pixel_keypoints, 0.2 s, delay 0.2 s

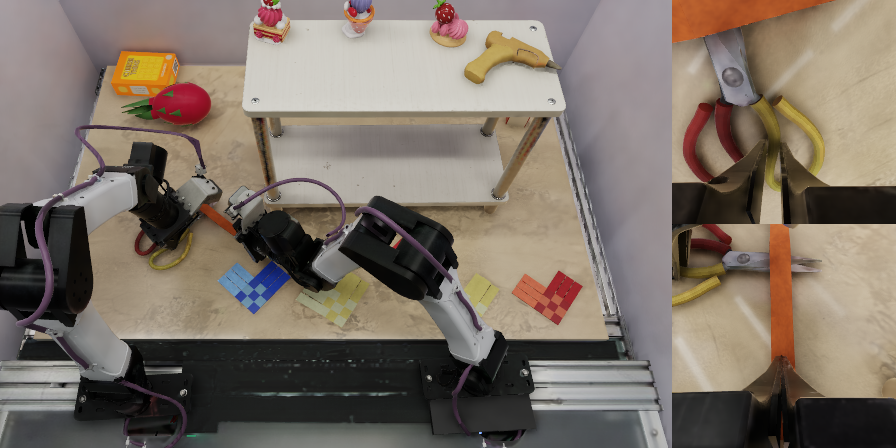R -198 18 1043, -75 -34 57, 60 -71 37, 0. L -335 35 1036, 17 31 93, 67 66 -34, 10. Camera 956, 1 -46 -89

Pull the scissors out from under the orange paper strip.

R444545499402519501408509501 L286520476318554480313543477
